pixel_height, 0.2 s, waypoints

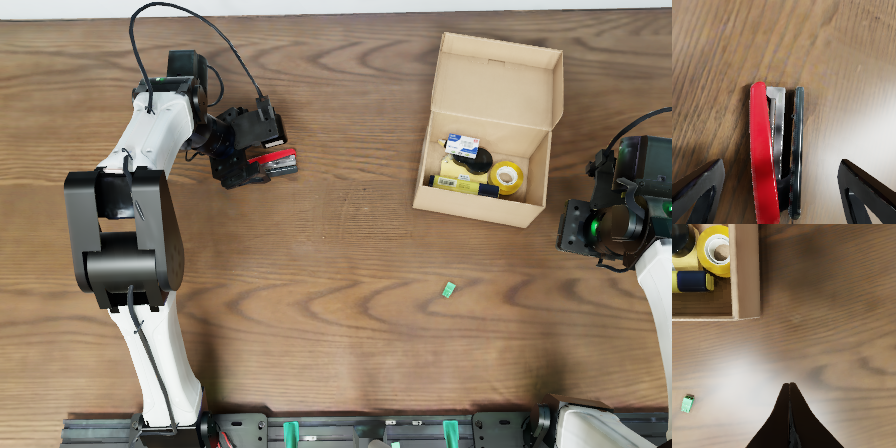R 332 755 246, 5 95 29, 98 1 -20, 0. L -141 851 407, 50 86 8, 23 -4 -97, 70. Camera 895, -1 95 33, 100 1 0

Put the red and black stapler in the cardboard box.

R579232141500499500500 L263152058505502495501
